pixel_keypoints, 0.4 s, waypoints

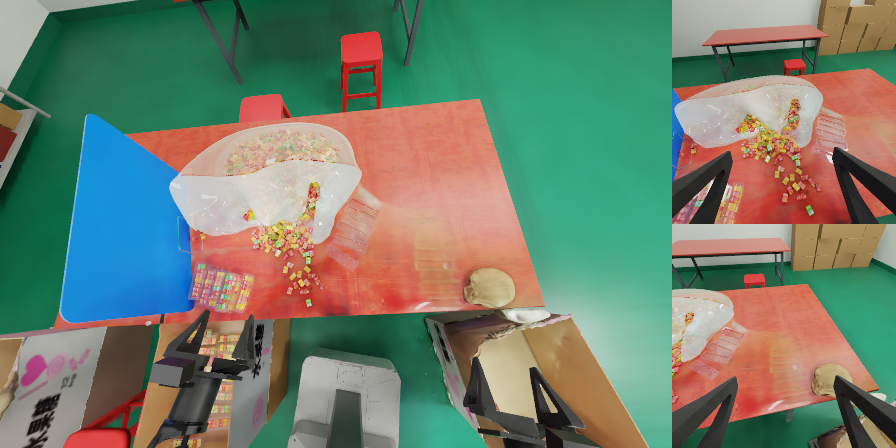R 292 252 373, 17 -75 64, 99 11 -12, 89. L -208 182 414, 12 -80 59, 99 8 -9, 90. Base. Head 0 40. Camera 840, -8 -30 -95

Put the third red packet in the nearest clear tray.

R697865500 L361760500 B519495500
